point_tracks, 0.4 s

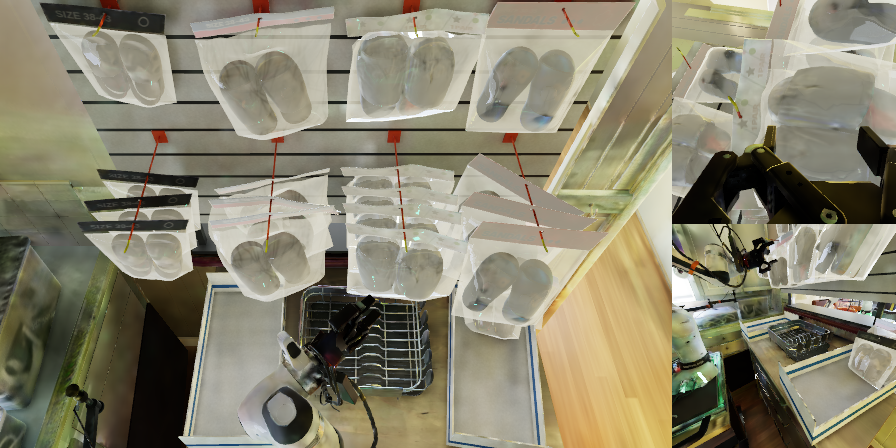R 80 174 1053, 74 -62 24, 20 55 81, 66. Camera 1504, 0 -59 -80
0: (331.3, 346.1, 1.024)
1: (371.1, 298.0, 1.018)
2: (376.9, 315.4, 1.087)

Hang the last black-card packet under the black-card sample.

0: (353.9, 367.1, 1.060)
1: (388.4, 318.3, 1.049)
2: (397.5, 333.8, 1.116)
